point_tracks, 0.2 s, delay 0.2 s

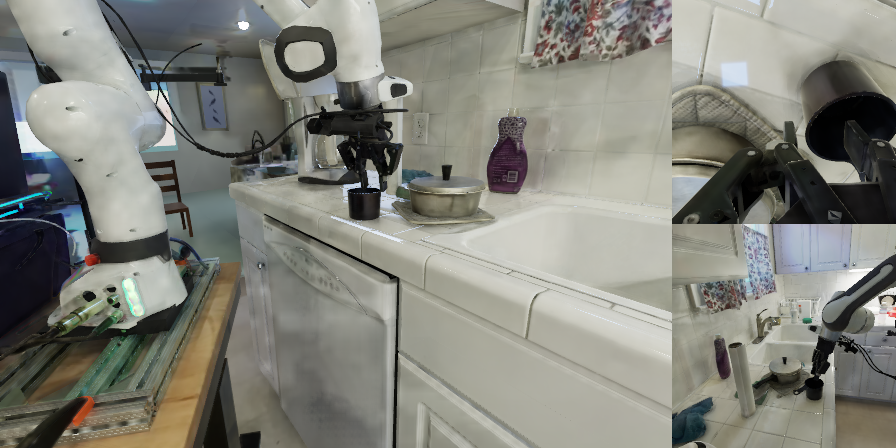R 81 -84 695, 19 81 55, -82 -18 54, 37. Camera 198, -3 -96 -28
0: (366.2, 129.3, 0.629)
1: (386.0, 185.8, 0.679)
2: (362.5, 182.9, 0.710)

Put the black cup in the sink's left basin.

0: (373.3, 143.3, 0.642)
1: (391.7, 197.9, 0.693)
2: (368.3, 194.2, 0.723)
